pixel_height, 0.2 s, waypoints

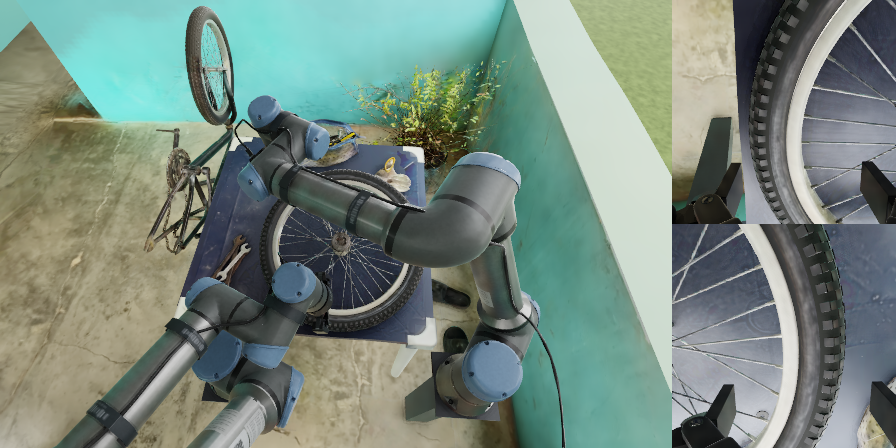R -111 851 683, 18 98 12, -55 0 83, 88. L -26 915 314, 19 97 17, 4 -18 98, 78. Camera 1049, 0 85 53, 100 1 0

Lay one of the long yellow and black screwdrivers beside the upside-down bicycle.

R323170227500532505499 L321285169498500497499
